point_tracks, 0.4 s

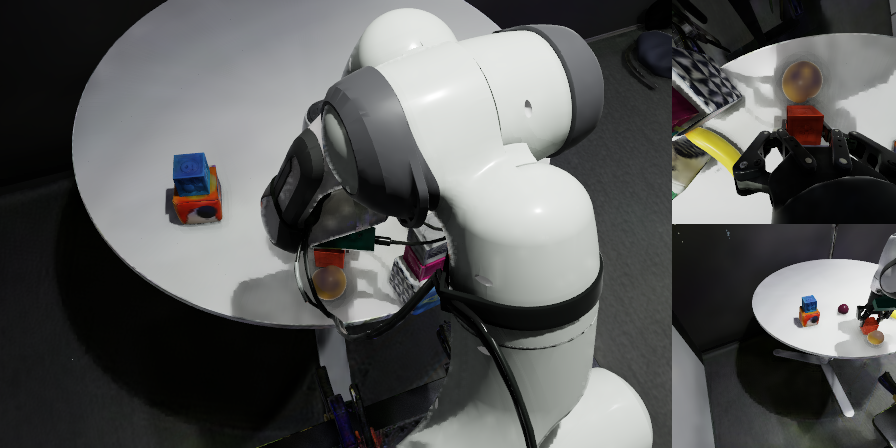R -11 37 1151, -1 55 84, -99 -9 5, 60. Camera 1025, 0 -54 -84
0: (330.2, 206.6, 1.051)
1: (352.5, 247.0, 1.149)
2: (307.8, 242.9, 1.153)

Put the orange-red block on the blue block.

0: (330.0, 207.1, 1.053)
1: (337.7, 245.8, 1.153)
2: (322.1, 244.4, 1.155)
